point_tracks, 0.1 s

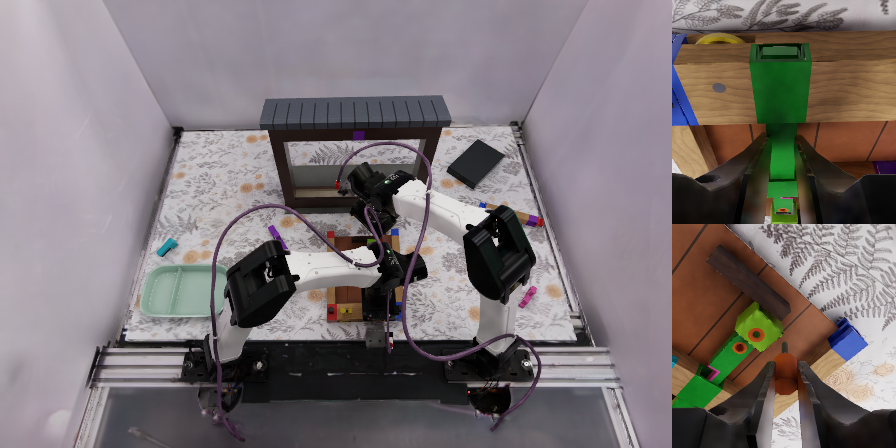R 108 23 1000, -11 25 96, 72 -65 25, 15. L 98 179 956, 4 55 84, -100 3 3, 17. Camera 949, -2 -51 -86
0: (388.6, 220.8, 0.885)
1: (372.9, 237.2, 0.996)
2: (382.3, 228.4, 1.005)
10: (377.9, 274.9, 0.856)
11: (368.0, 296.2, 0.957)
12: (383.1, 295.8, 0.956)

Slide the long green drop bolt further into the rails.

0: (388.6, 220.8, 0.885)
1: (374.8, 235.3, 0.998)
2: (380.2, 230.3, 1.003)
10: (378.5, 273.8, 0.859)
11: (371.7, 294.8, 0.960)
12: (379.8, 294.6, 0.959)
